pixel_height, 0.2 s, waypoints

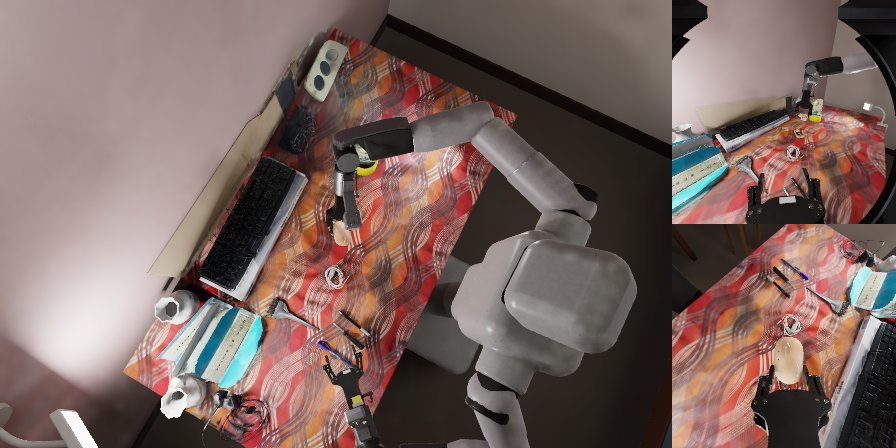R 16 1113 214, -5 82 -56, -99 -12 -9, 51. L 14 1071 -154, -31 29 91, 94 -4 34, 70. Camera 1252, 0 98 20, 100 0 0

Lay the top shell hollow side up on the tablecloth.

R352241188446513506493 L347324202531531510500
